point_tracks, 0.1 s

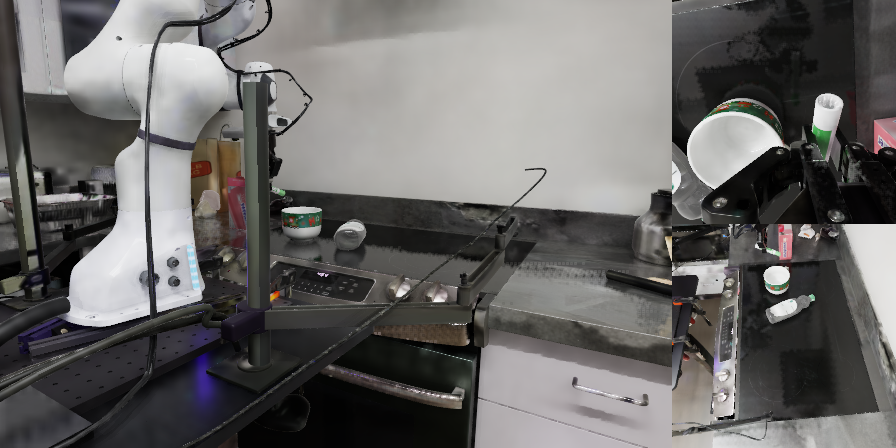R -210 -113 1326, 2 97 22, -75 -13 65, 18. Camera 295, 0 -98 -19
0: (263.6, 145.9, 1.300)
1: (270.1, 186.9, 1.314)
2: (261.9, 185.9, 1.339)

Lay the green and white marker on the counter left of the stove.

0: (235.8, 163.0, 1.287)
1: (247.4, 201.8, 1.326)
2: (242.8, 201.3, 1.338)
